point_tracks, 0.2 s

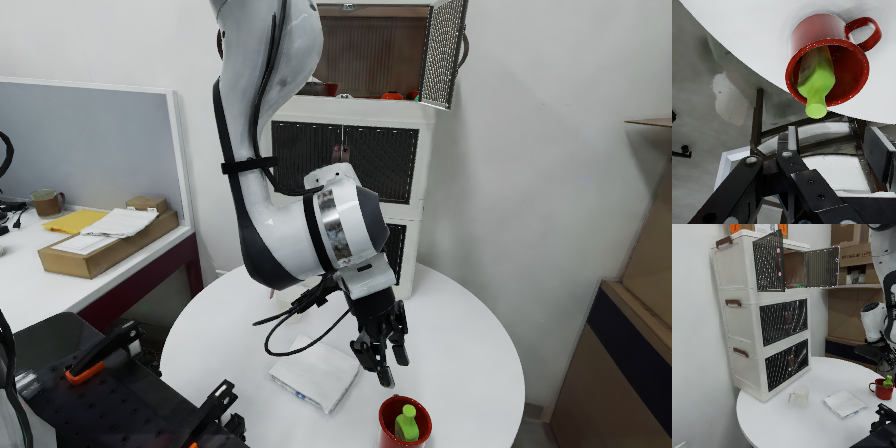R 97 239 537, 32 94 12, 58 -29 76, 51. Camera 618, 4 -92 -40
0: (373.3, 303.5, 0.523)
1: (385.6, 385.0, 0.511)
2: (405.1, 357.5, 0.564)

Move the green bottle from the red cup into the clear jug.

0: (381.1, 330.0, 0.530)
1: (393.5, 411.1, 0.518)
2: (412.0, 381.2, 0.571)
